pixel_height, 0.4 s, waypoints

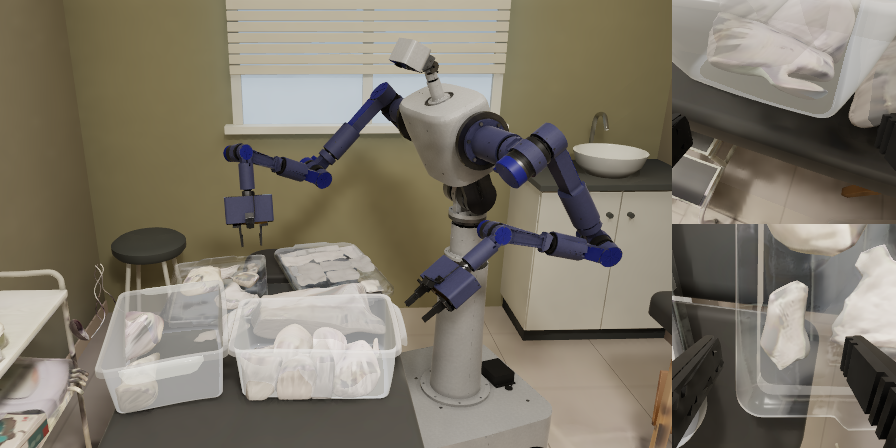R -268 735 1844, 6 97 -25, -99 2 -16, 52. L 206 737 1399, -76 58 -29, -35 1 93, 82. Camera 863, 0 34 94, 100 0 0

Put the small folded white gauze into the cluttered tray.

R255227150501500500530 L418309126
